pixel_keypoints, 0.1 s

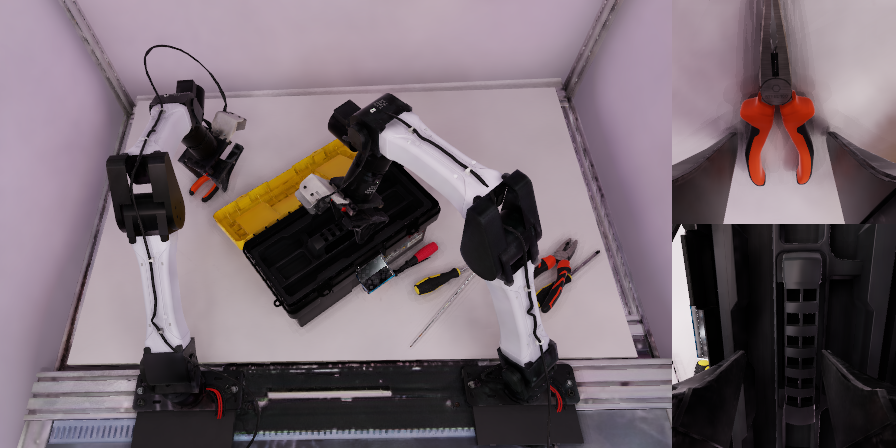R 24 4 924, -40 75 53, -60 -65 47, 65. L -291 -108 1168, 18 34 92, 84 44 -33, 72. Camera 956, -4 -51 -86

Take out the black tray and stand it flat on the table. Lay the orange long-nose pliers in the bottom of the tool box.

R536427510521525508492477508 L354394500394441500362416501
